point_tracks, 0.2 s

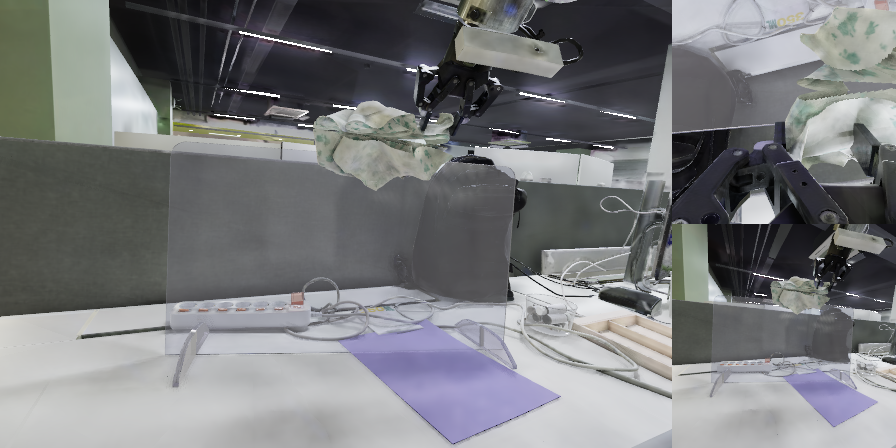R 183 -174 592, -17 66 73, -99 -12 -12, 53. Camera 341, 6 -99 -12
0: (469.7, 57.7, 0.504)
1: (457.8, 129.7, 0.596)
2: (419.0, 123.4, 0.588)

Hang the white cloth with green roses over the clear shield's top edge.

0: (472.0, 52.1, 0.500)
1: (451.3, 124.4, 0.589)
2: (433.3, 121.8, 0.586)
